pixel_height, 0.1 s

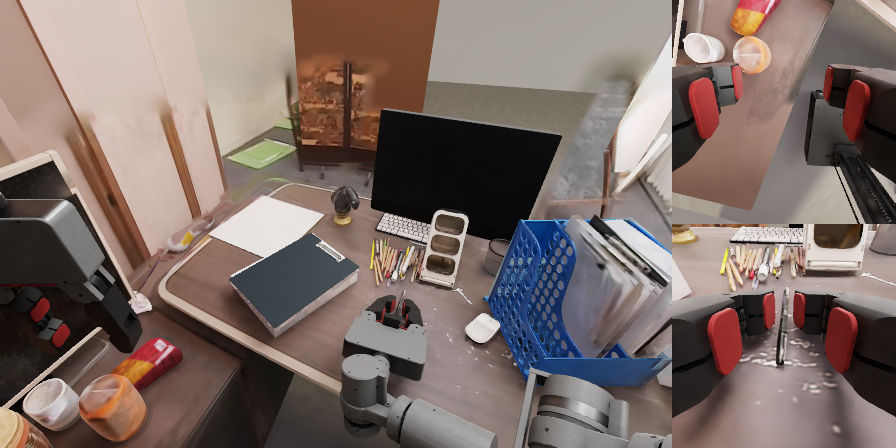R 178 758 610, 32 41 85, 94 0 -35, 34. L -437 504 330, -1 100 2, 100 2 -3, 106. Base. Camera 781, 0 60 80, 100 1 0

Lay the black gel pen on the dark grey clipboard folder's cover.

R399304022503499500499 L093340277500500500500 B500500500
